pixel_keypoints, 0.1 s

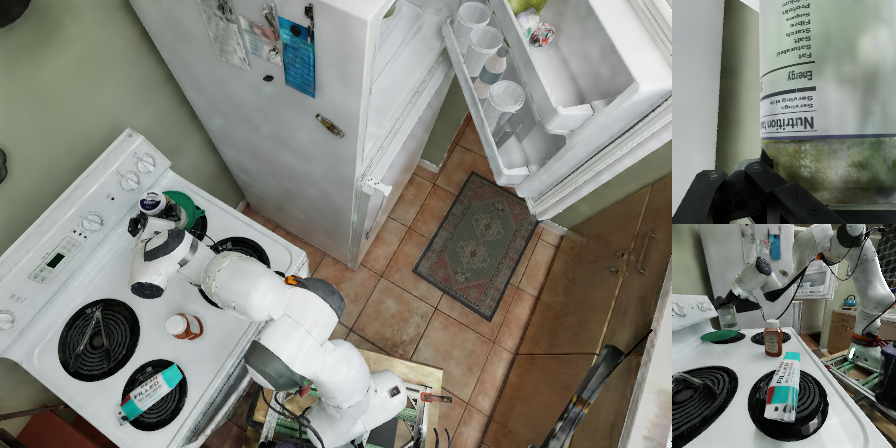R -540 -57 1062, -31 -62 72, -93 34 -10, 76. Camera 1159, 0 -35 -94

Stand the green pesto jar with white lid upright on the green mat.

R316506536327465530309473533
